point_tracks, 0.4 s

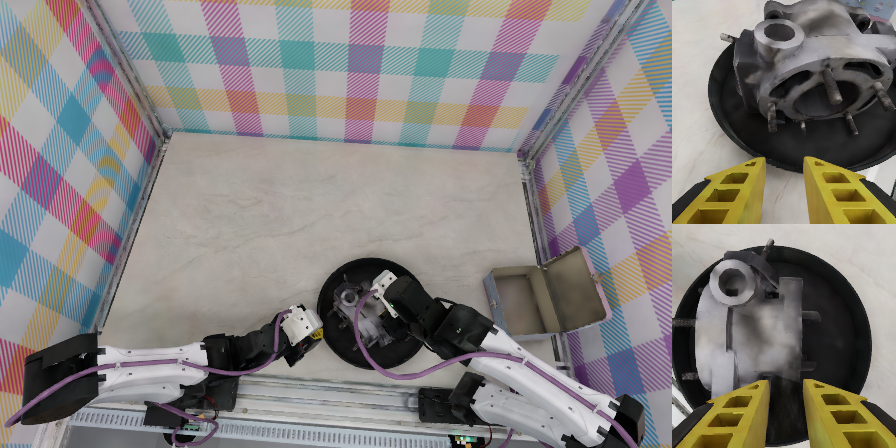R 118 184 864, -28 2 96, 74 -63 23, 21. L -49 232 912, 69 -16 70, 56 74 -38, 23. Camera 1000, 1 -48 -88
0: (418.1, 321.5, 0.749)
1: (384.4, 316.3, 0.859)
2: (398.0, 303.3, 0.868)
10: (271.5, 346.3, 0.828)
11: (319.5, 334.5, 0.904)
12: (309.2, 318.5, 0.920)

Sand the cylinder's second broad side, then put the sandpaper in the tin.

0: (447.9, 308.4, 0.741)
1: (408.4, 296.5, 0.850)
2: (421.4, 286.6, 0.858)
10: (269.2, 336.5, 0.830)
11: (315.2, 335.6, 0.909)
12: (308.3, 317.4, 0.925)
